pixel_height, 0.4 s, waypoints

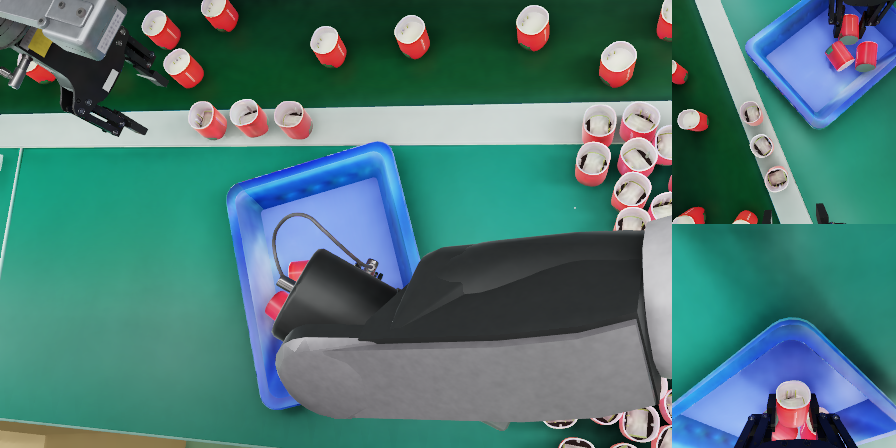R -178 683 102, -29 94 17, -52 0 -85, 29. L -357 612 302, 31 94 -15, -42 0 -91, 43. Camera 707, -25 93 25, 97 26 0

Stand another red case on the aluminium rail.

R335308049500500500487 L141099096499500499501
